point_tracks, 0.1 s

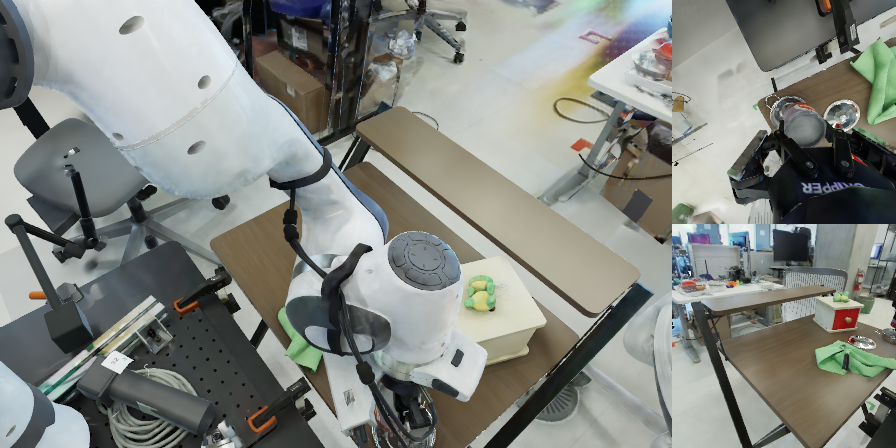R 90 261 705, 2 67 74, -24 -72 65, 65. Camera 806, 0 -66 -75
0: (403.9, 365.6, 0.616)
1: (407.0, 431.5, 0.677)
2: (388.1, 375.7, 0.733)

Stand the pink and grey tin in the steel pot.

0: (415.2, 373.9, 0.618)
1: (410.3, 424.7, 0.693)
2: (399.8, 394.7, 0.722)
